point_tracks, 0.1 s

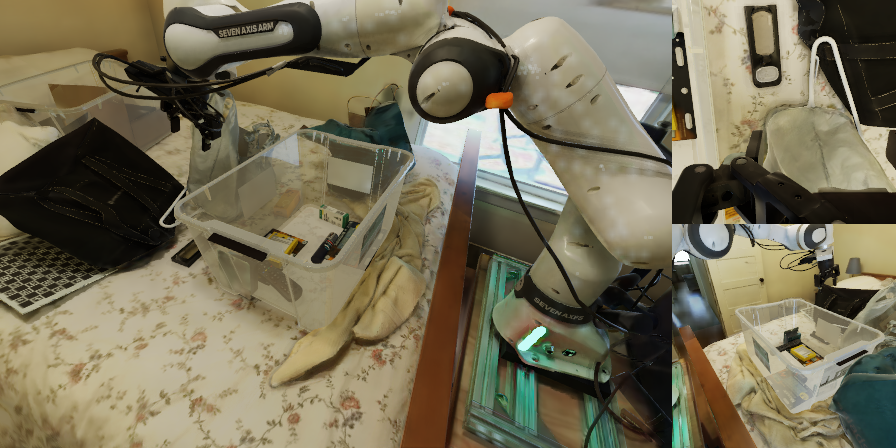R -344 -197 773, -29 67 68, -85 -51 14, 87. Camera 670, 7 -79 -62
0: (190.6, 93.2, 0.692)
1: (209.0, 151.8, 0.766)
2: (173.5, 130.4, 0.781)

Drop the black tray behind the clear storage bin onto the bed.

0: (191.4, 93.8, 0.692)
1: (209.5, 152.6, 0.765)
2: (174.0, 131.0, 0.781)
